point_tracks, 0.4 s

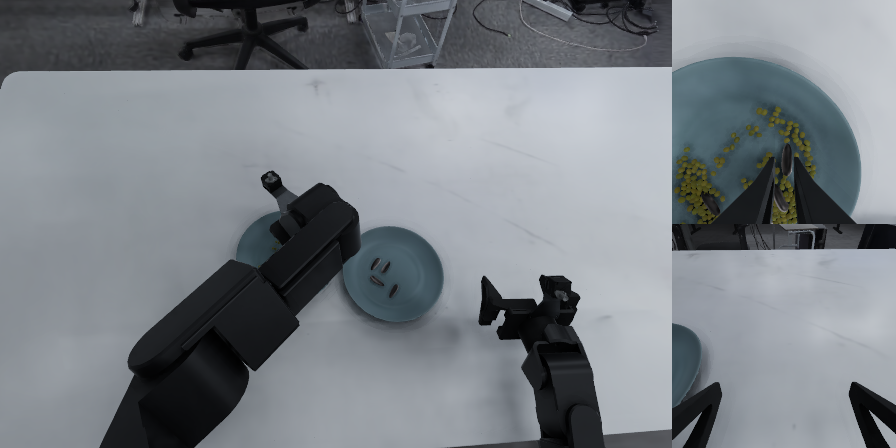R 302 99 737, -6 -65 76, 100 -1 7, 99. L -70 25 798, -22 27 94, 75 -57 34, 14. Camera 755, 6 -46 -89
0: (544.9, 343.6, 0.646)
1: (480.4, 283.4, 0.733)
2: (548.7, 282.0, 0.742)
10: (308.7, 219.2, 0.686)
11: (305.1, 232.1, 0.804)
12: (290.5, 242.9, 0.792)

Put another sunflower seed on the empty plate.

0: (544.7, 343.6, 0.647)
1: (480.2, 283.4, 0.733)
2: (548.5, 282.1, 0.742)
10: (308.2, 220.0, 0.691)
11: (304.9, 232.6, 0.809)
12: (290.3, 243.5, 0.798)
